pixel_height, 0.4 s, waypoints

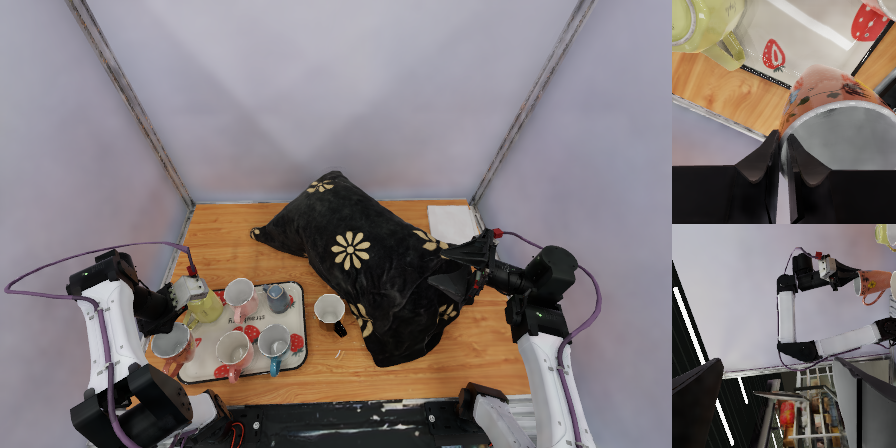R 216 521 303, -90 0 43, -8 98 -18, 80. L -396 716 246, 22 97 13, 55 -1 -83, 6. Camera 891, 1 79 62, 100 -1 0

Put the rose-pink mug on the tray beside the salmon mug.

R440266370500500500501 L178330142504502496494
